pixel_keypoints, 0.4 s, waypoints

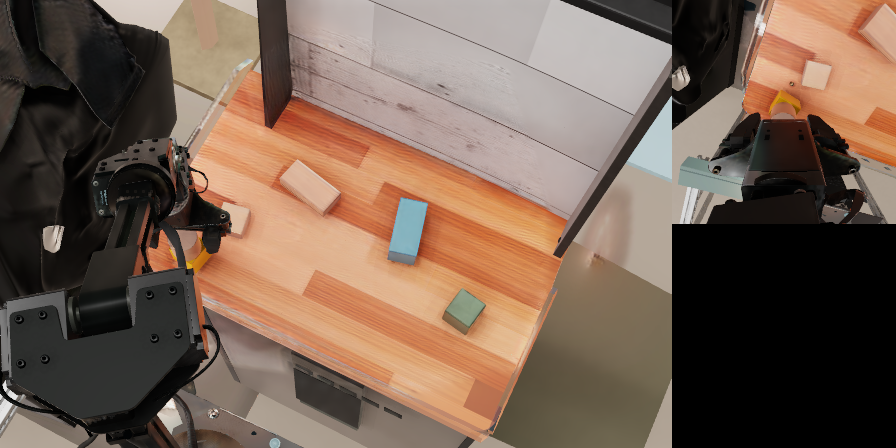R -147 11 881, -1 36 93, 100 7 -2, 51. Camera 887, 0 -37 -93

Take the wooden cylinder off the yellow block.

R327451513329523510367527511
